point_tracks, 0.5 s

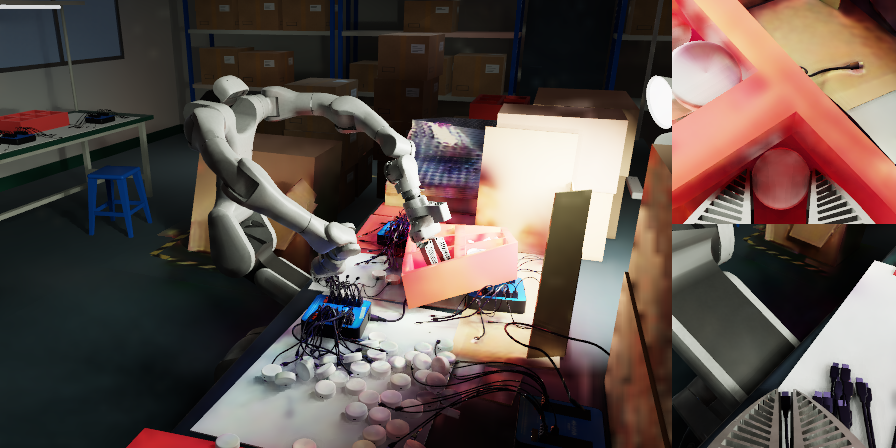R -59 177 1927, -25 40 88, 94 -11 32, 8. L 321 145 1762, 38 92 2, -68 30 -67, 48. Camera 845, 0 -94 -34
0: (326.7, 265.8, 1.821)
1: (313.9, 278.9, 1.922)
2: (322.0, 277.7, 1.931)
10: (428.6, 235.4, 1.759)
11: (437.3, 276.7, 1.739)
12: (450.0, 268.7, 1.785)

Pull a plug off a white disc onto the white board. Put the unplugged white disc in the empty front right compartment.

0: (328.1, 265.0, 1.821)
1: (316.6, 278.0, 1.923)
2: (322.4, 277.1, 1.930)
10: (428.8, 238.1, 1.762)
11: (441.6, 276.7, 1.757)
12: (446.2, 273.7, 1.774)
